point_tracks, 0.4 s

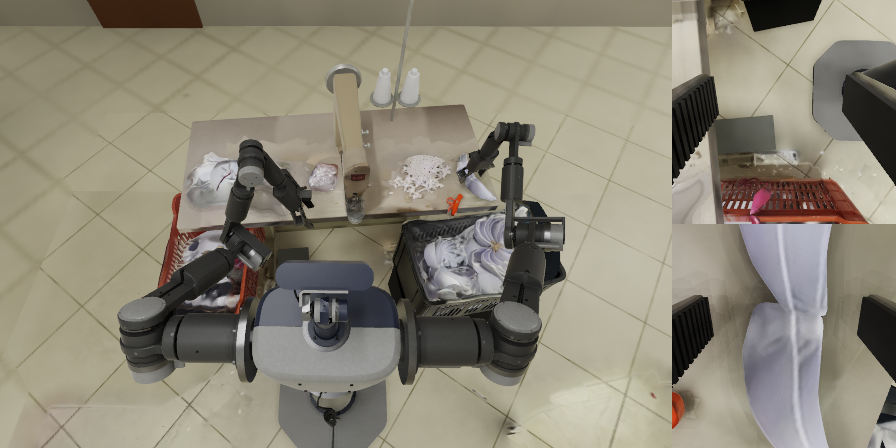R 522 -180 1449, 7 30 95, 94 -34 4, 74. L -79 -24 1159, 37 46 81, 2 87 -50, 65. Camera 1200, -1 -49 -87
0: (479.4, 163.7, 1.335)
1: (459.1, 181.8, 1.447)
2: (481.2, 173.7, 1.451)
10: (292.7, 196.5, 1.062)
11: (310.3, 228.3, 1.138)
12: (310.8, 204.9, 1.180)

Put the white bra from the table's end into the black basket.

0: (479.4, 163.7, 1.335)
1: (460.8, 181.2, 1.448)
2: (479.5, 174.4, 1.451)
10: (292.8, 196.5, 1.061)
11: (310.4, 228.5, 1.137)
12: (310.9, 204.8, 1.180)
